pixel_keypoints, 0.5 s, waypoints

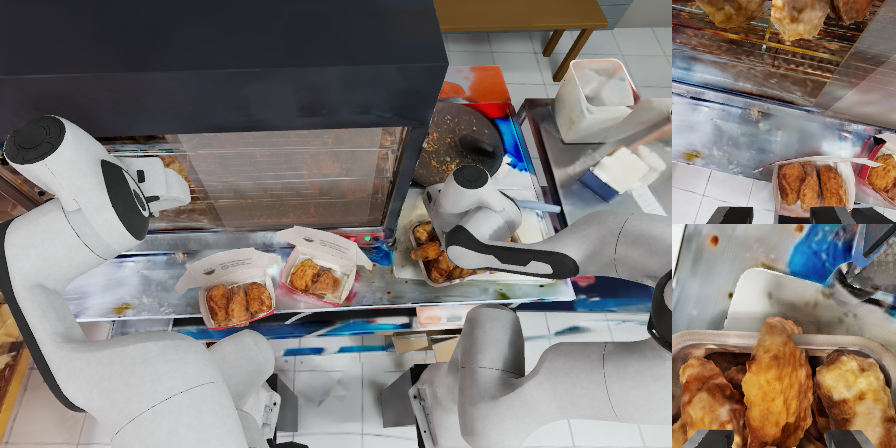R 275 35 1074, 0 47 88, -27 -85 45, 40. L -350 -18 725, -4 28 96, 97 -23 10, 24. Camera 1100, 1 -46 -89

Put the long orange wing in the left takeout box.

R614486499608535498598503501 L272455498319485499291494497
